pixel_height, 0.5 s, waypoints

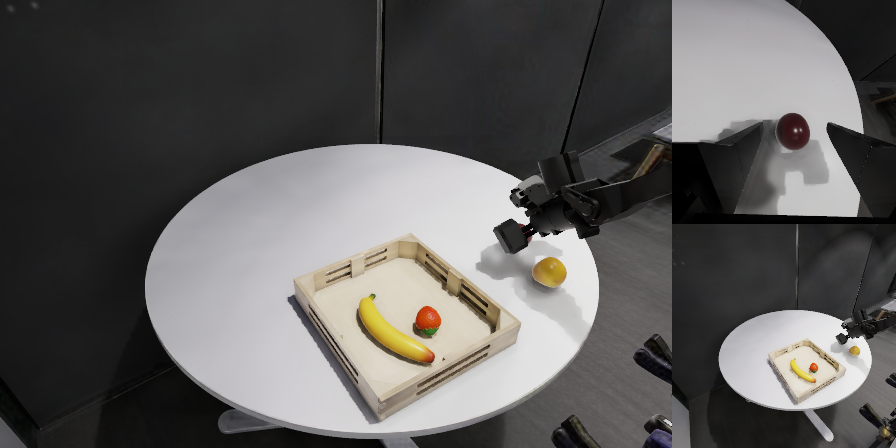R 378 536 745, -10 66 74, 89 -28 36, 73. Camera 600, -2 57 82, 100 4 0

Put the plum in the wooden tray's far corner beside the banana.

R521233035500499500500
